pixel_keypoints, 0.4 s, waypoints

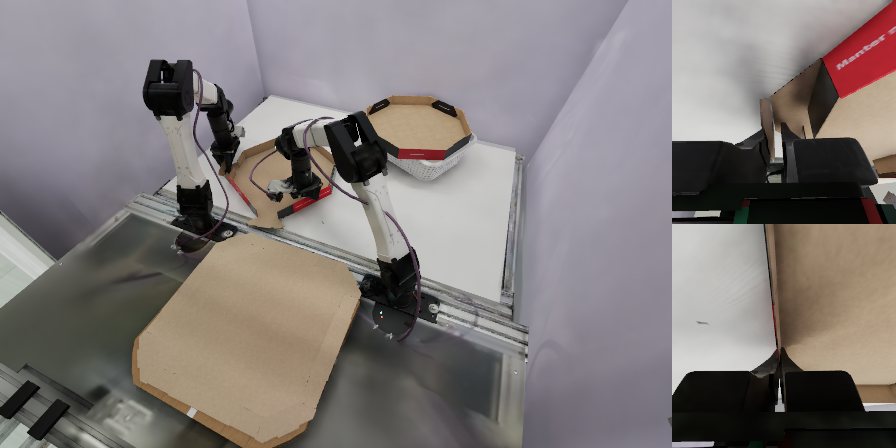R -70 -85 1037, 0 68 73, -60 -59 55, 1. L -388 -197 1151, 2 70 72, 99 9 -11, 13. Camera 735, 0 -67 -74

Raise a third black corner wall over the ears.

R476416500480462502478459497 L376355464395402465379401470
